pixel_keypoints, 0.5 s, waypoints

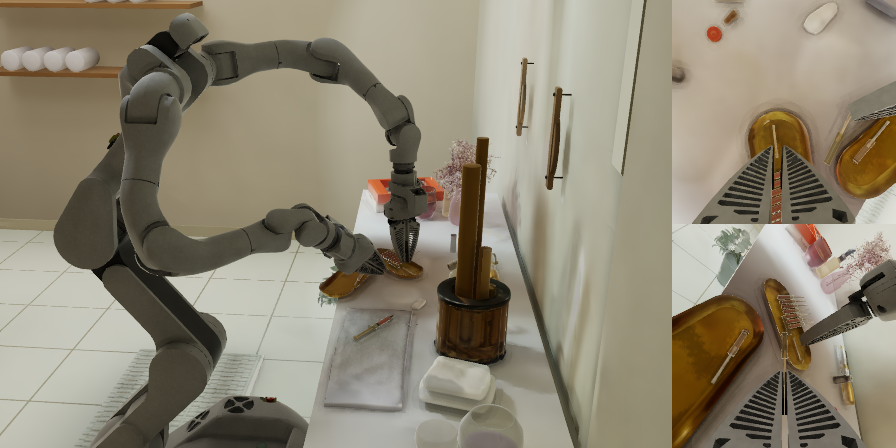R 117 116 1980, 56 35 75, 70 -69 -20, 2. L 187 91 2070, 4 96 29, -92 15 -37, 10. Camera 836, 0 -94 -34

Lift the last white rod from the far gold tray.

R500535506524567501529563501 L568493505566557503572556503
